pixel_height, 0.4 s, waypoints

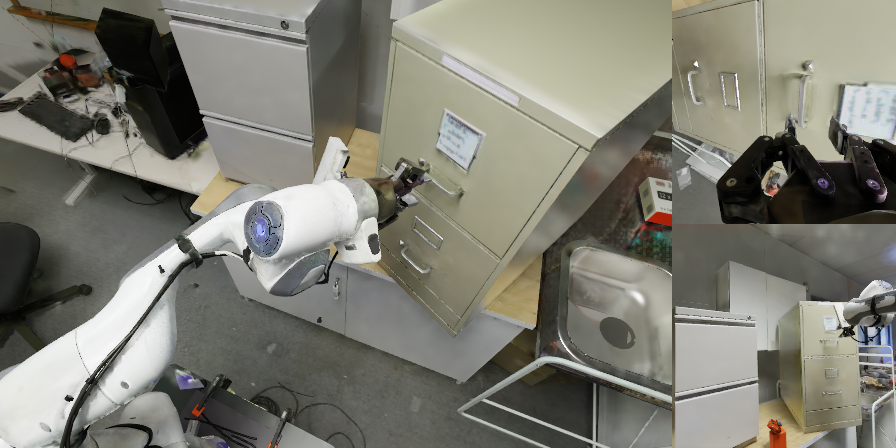R 146 530 458, 68 46 57, 36 -89 29, 38. Camera 1105, 0 81 58, 100 1 0

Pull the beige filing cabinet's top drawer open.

R437184539500500500501
